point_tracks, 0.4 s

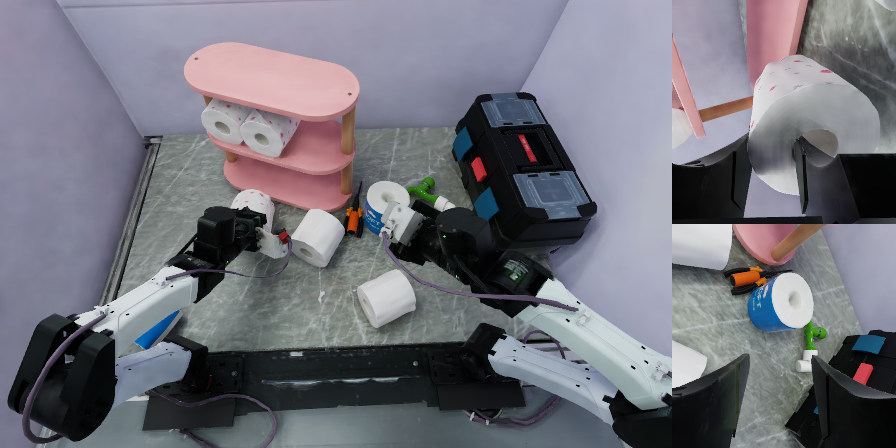R 150 4 747, -47 -40 79, 46 -87 -16, 55. L -212 -19 875, 29 -42 86, 0 90 44, 33. Camera 860, 1 -53 -85
0: (452.0, 253.4, 0.653)
1: (400.5, 241.9, 0.753)
2: (418.8, 210.0, 0.741)
10: (218.5, 238.9, 0.772)
11: (248.3, 225.9, 0.887)
12: (246.0, 205.7, 0.863)

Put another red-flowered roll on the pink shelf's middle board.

0: (452.0, 253.4, 0.653)
1: (400.5, 242.0, 0.753)
2: (418.7, 210.0, 0.741)
10: (204.6, 251.6, 0.749)
11: (233.7, 225.7, 0.853)
12: (232.6, 218.4, 0.843)
